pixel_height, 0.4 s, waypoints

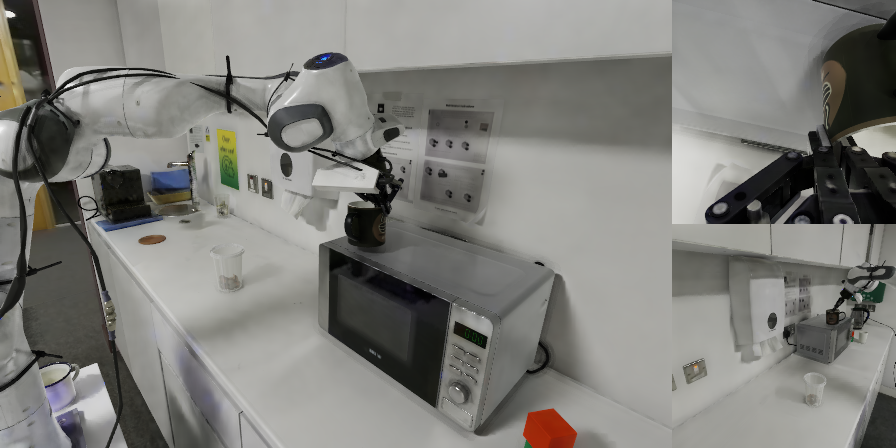R 111 220 757, 38 83 40, -82 11 56, 7. Camera 577, 1 32 95, 100 -2 0

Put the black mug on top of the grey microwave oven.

R409217342512503500493
